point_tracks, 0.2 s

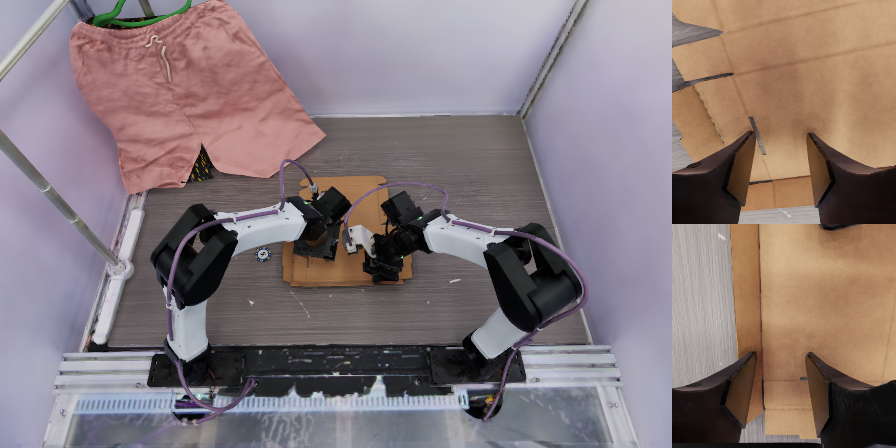R 91 109 990, -59 43 68, -4 -86 51, 45. L -47 74 1024, 5 17 98, 98 16 -7, 49. Camera 944, -1 -50 -87
0: (409.1, 250.0, 0.908)
1: (374.9, 281.6, 0.973)
2: (372.7, 256.9, 1.007)
10: (312.1, 248.2, 0.906)
11: (330.6, 256.0, 1.022)
12: (303.6, 251.4, 1.027)

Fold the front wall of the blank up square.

0: (410.2, 247.6, 0.896)
1: (375.4, 279.2, 0.963)
2: (373.2, 254.3, 0.995)
10: (314.9, 251.3, 0.925)
11: (333.6, 257.9, 1.040)
12: (306.6, 253.8, 1.046)
